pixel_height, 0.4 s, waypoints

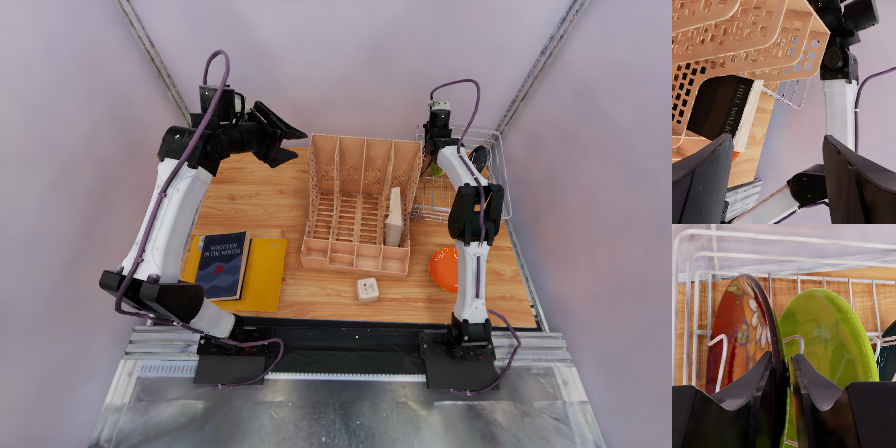R 352 716 765, 31 47 83, 94 -26 -20, 10. L -99 454 484, 56 50 66, 48 -84 24, 47. Camera 855, -1 86 51, 100 1 0

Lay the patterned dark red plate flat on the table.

R440135172504500496490 L295144401500500500499
